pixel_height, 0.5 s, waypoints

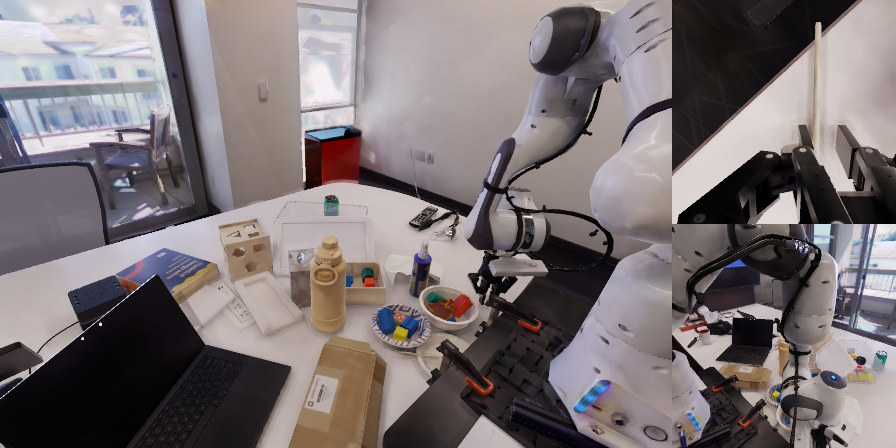R 451 648 739, 0 100 -7, -100 0 -3, 24. Camera 667, 1 48 88, 100 -1 0

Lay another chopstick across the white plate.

R487302010500498500499
